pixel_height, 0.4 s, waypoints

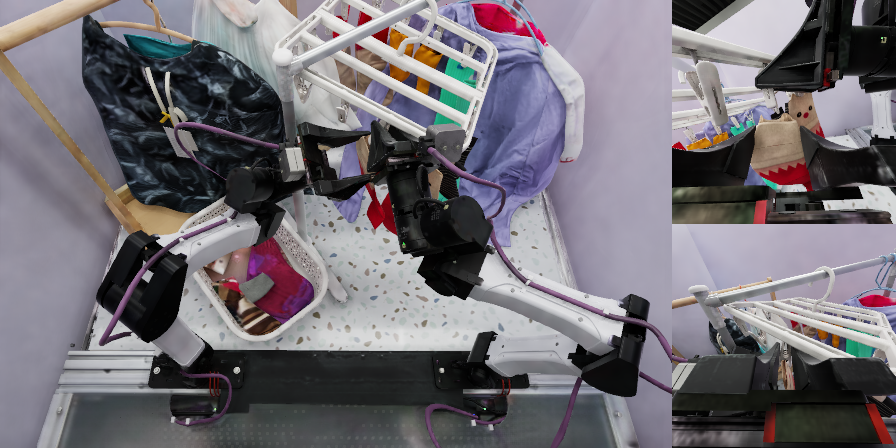R 78 486 441, -18 -35 92, 95 19 26, 16. L 56 560 447, 87 -50 4, 23 32 -92, 69. Camera 957, 1 87 49, 100 -1 0

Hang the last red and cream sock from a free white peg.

R384128467499500499484 L367155397501501500489
